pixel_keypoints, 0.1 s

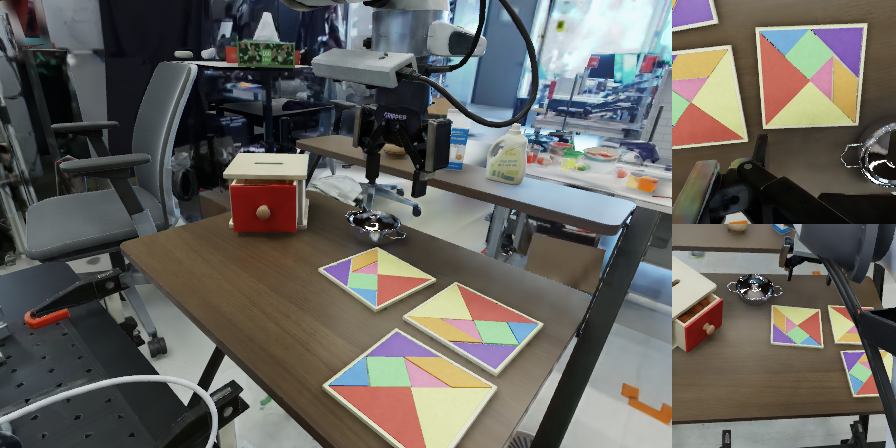R 81 -51 543, -3 90 43, -62 -35 70, 87. Camera 318, 4 -91 -41

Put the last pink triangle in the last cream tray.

R567299469589454461529422471
